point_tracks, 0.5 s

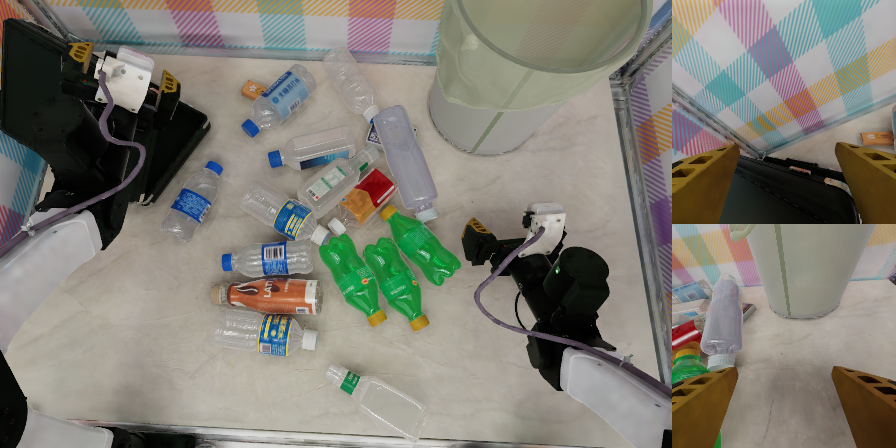R 275 -3 715, -16 -71 68, 99 -9 14, 93. L -303 -232 629, 0 -91 41, 86 22 47, 93. Camera 753, 0 -30 -95
0: (536.5, 280.2, 0.633)
1: (469.8, 225.1, 0.706)
2: (533.1, 219.2, 0.723)
10: (110.3, 132.7, 0.579)
11: (168.4, 79.5, 0.655)
12: (84.8, 49.4, 0.602)

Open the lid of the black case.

0: (510.6, 250.3, 0.634)
1: (440.1, 210.3, 0.716)
2: (502.2, 196.0, 0.731)
10: (41.2, 161.3, 0.537)
11: (104.4, 90.8, 0.600)
12: (4.1, 67.3, 0.547)
